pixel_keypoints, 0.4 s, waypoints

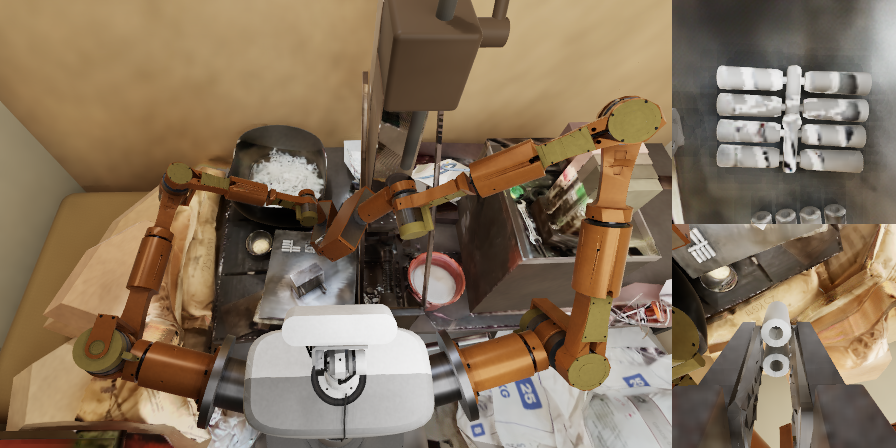R -29 37 912, -53 35 77, -39 71 -59, 8. L -3 70 1304, 28 52 81, -15 85 -50, 78. Camera 1286, 1 -51 -86

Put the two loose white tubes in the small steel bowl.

R516496502489518499486527504 L471491438486539441490502439
